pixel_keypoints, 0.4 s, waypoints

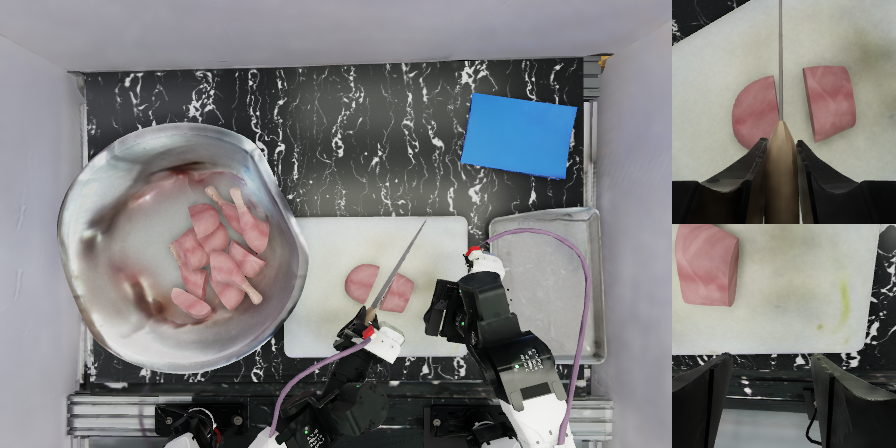R 207 177 732, -9 -13 99, 98 17 11, 60. L 62 175 734, 42 -74 53, 86 51 3, 20. Camera 852, -1 2 -100

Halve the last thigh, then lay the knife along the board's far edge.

R674725433620669450667670437 L497681516537614514530603513
